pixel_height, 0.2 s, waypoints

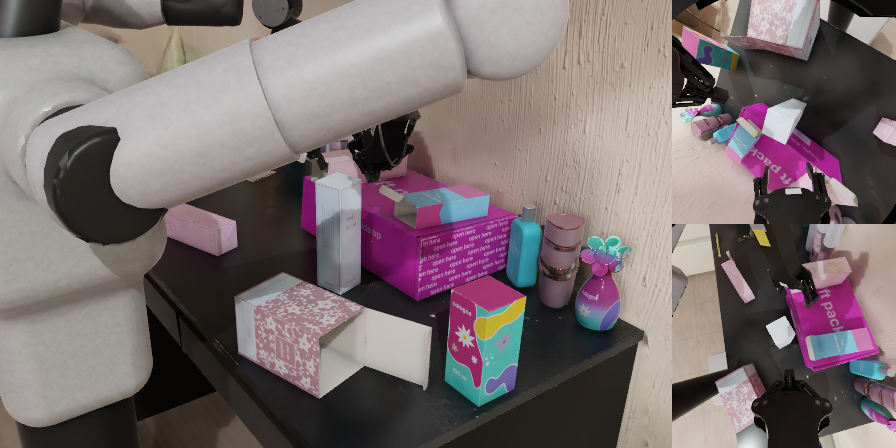R 51 337 924, -16 87 47, 95 0 32, 0. L 9 362 1088, 38 92 -3, -87 37 34, 69. Camera 559, 0 41 91, 100 0 0

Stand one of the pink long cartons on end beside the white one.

L348148205514513502501
